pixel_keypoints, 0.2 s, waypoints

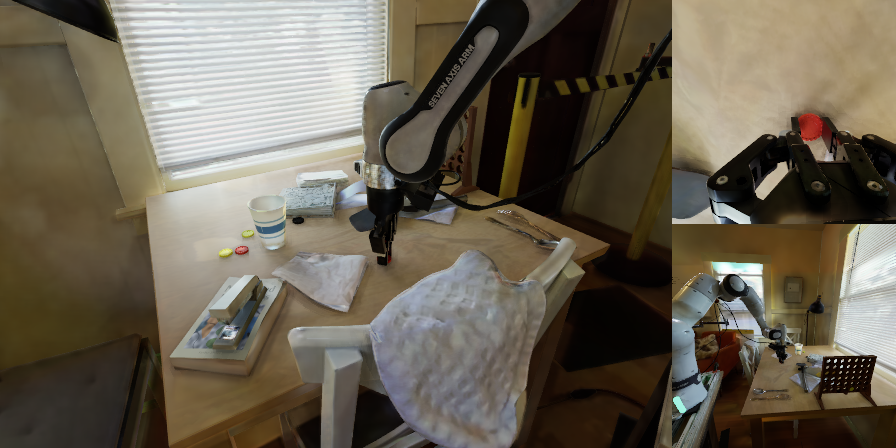R 105 68 769, 6 88 47, -39 45 -80, 29. Camera 441, -6 -88 -47

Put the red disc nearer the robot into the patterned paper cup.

R549460487550533473548540504
